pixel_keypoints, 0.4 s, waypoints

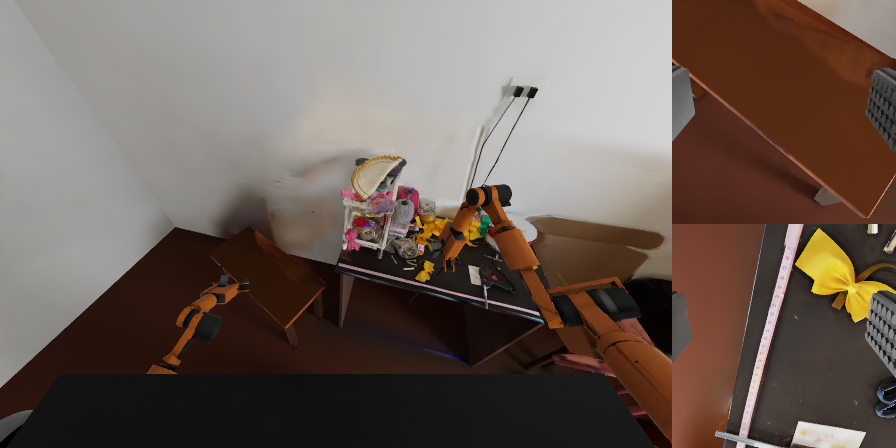R 374 156 850, -1 71 71, 4 -71 71, 73. L -398 232 928, -1 -4 100, 100 1 1, 73. Base. Camera 863, 0 -71 -71

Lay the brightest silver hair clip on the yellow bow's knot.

R611532500 L389600500414585500391585500 B519503523
